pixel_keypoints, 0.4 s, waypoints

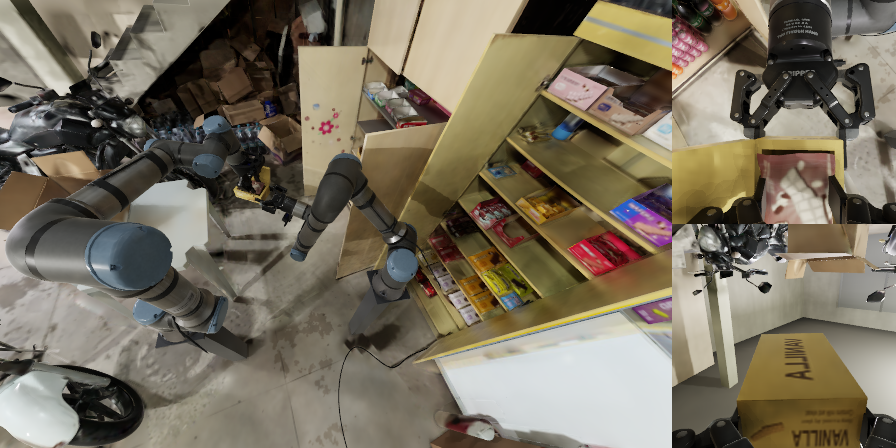R -340 -141 1011, -92 -39 -9, -27 77 -58, 79. L -347 -163 983, 11 48 87, -28 85 -44, 52. Camera 1188, 10 -59 -80

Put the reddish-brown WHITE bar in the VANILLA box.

R449469500429444495420463505 L408415502418453504423437499
